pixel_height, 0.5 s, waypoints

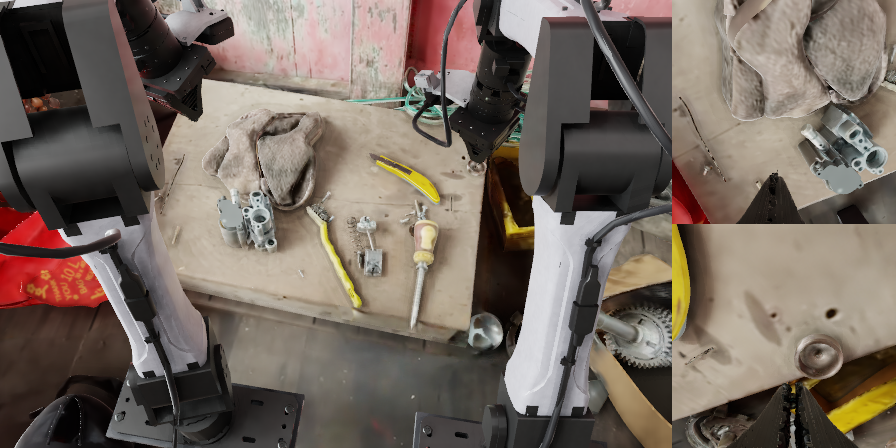R 195 653 488, 1 100 -7, 64 5 76, 5. L -177 553 480, 24 97 1, 84 -20 -50, 0. Camera 701, 0 87 50, 100 0 0

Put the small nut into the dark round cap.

R482140054507498501495 L194111149500500500500
